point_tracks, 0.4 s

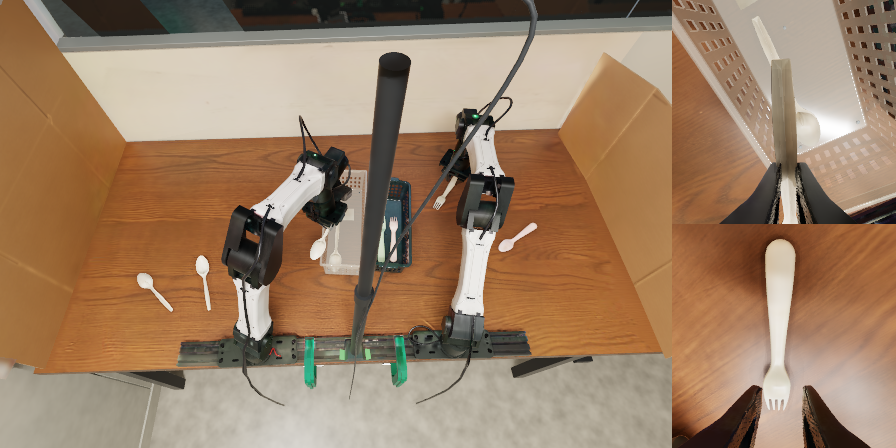R 369 -138 1135, 5 47 88, 82 48 -30, 24. L -19 5 991, 11 53 84, 87 35 -34, 10. Camera 985, -1 -51 -86
0: (463.1, 156.2, 1.029)
1: (446.7, 177.2, 1.142)
2: (459.7, 183.5, 1.129)
10: (322.8, 200.3, 0.890)
11: (334.0, 227.8, 0.986)
12: (324.4, 223.9, 0.996)

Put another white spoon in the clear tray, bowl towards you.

0: (464.2, 153.5, 1.026)
1: (446.8, 173.5, 1.140)
2: (459.6, 180.1, 1.128)
10: (345.1, 195.6, 0.901)
11: (355.3, 220.7, 1.000)
12: (348.2, 221.1, 1.003)
